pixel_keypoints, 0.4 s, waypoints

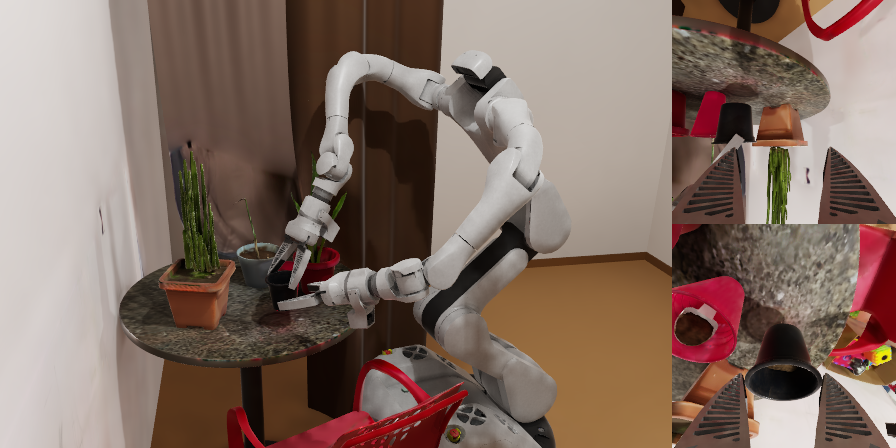R -148 149 1776, -43 90 -3, 57 25 -78, 101. L -97 181 1615, -78 16 60, -55 29 -79, 111. Camera 895, 0 -94 -34

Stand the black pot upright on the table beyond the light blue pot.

R425455504405503518418525520 L498600500444624498477592502
